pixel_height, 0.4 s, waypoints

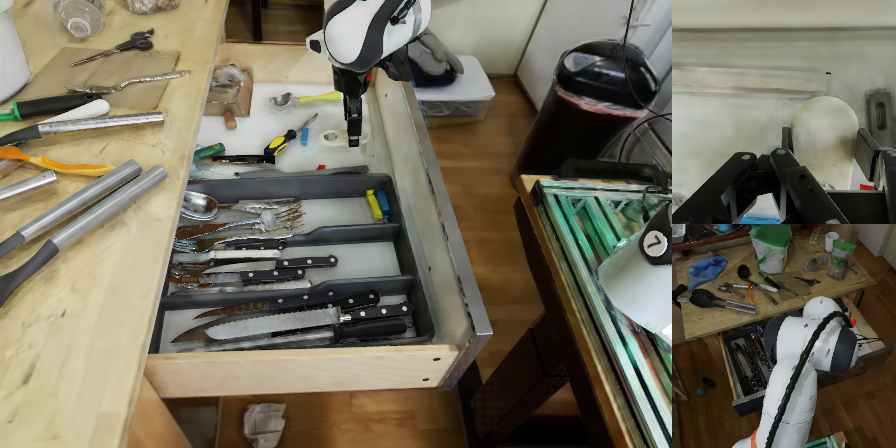R 72 560 738, 10 99 -1, 4 -1 -100, 49. Camera 630, 5 75 66, 100 -6 0

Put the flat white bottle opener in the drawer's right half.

R347145042501497504460
